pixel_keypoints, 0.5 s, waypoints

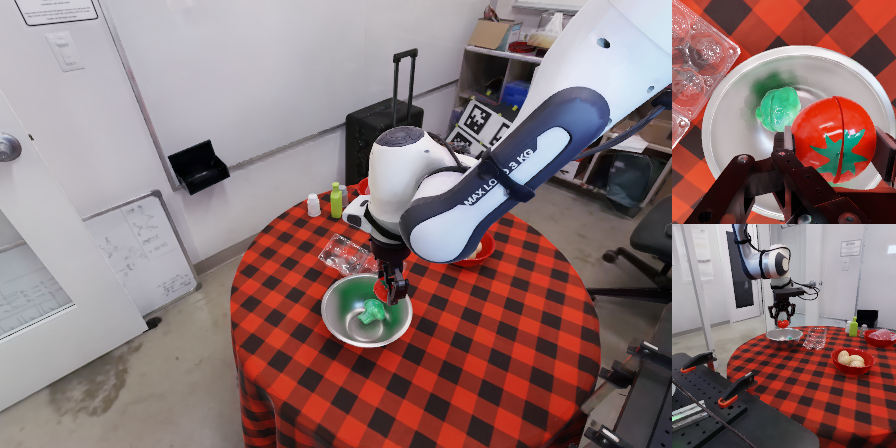R 104 135 720, 4 77 64, 20 62 -76, 56. Camera 699, -4 -78 -63

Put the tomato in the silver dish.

R520569569518616539521637582
